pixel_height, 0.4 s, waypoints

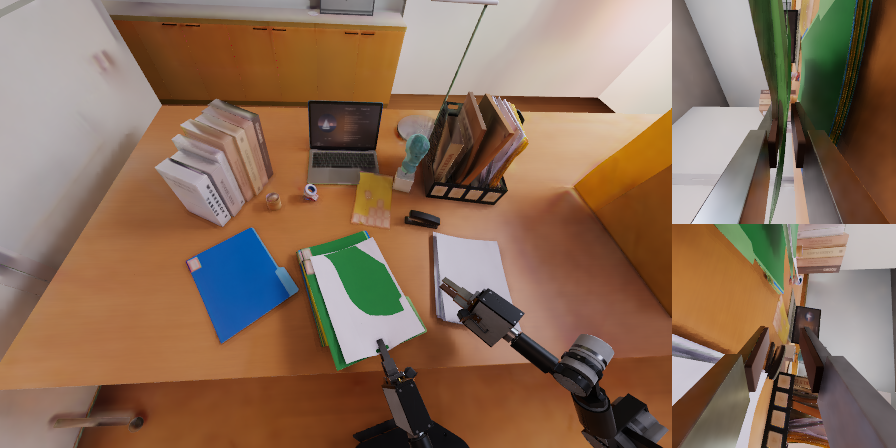R 334 637 225, -59 24 77, -14 -97 19, 25. L 139 660 76, -33 0 94, 0 100 0, 8. Base. Camera 745, 4 83 55, 100 -4 0

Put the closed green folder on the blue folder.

R446285108500500500499 L320330092496491498492 B500500500
